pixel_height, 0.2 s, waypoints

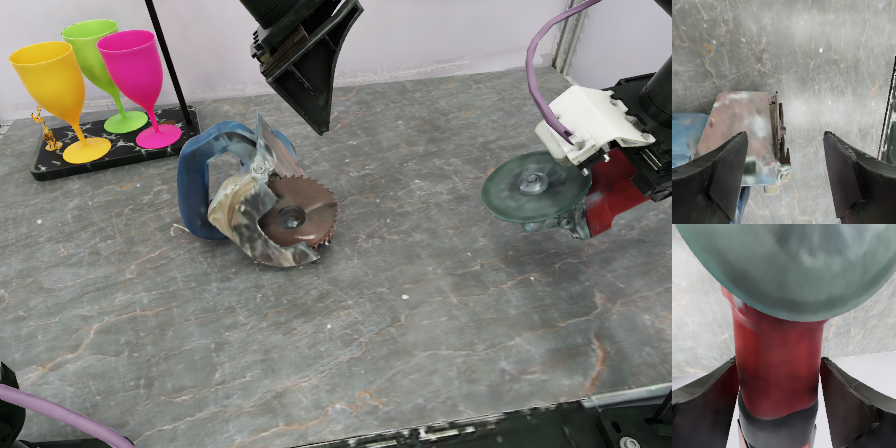R 298 286 380, -12 96 24, -32 -27 91, 62. L -26 229 429, 58 81 -3, 17 -17 -97, 63. Camera 441, -2 68 73, 100 4 0

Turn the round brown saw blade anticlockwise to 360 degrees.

R629169150500499501459 L327125186499491525499
